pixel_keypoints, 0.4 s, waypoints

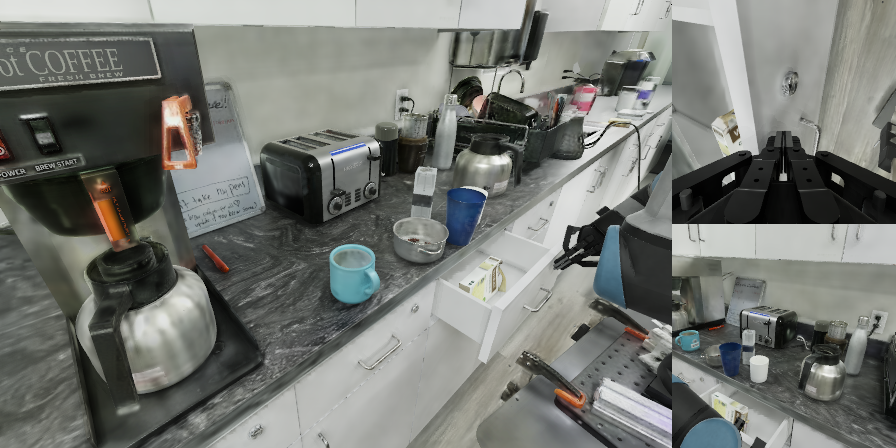R 556 95 794, -60 66 46, 57 75 -33, 1. Camera 425, -2 -87 -49

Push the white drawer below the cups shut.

R761511523710550521715557525
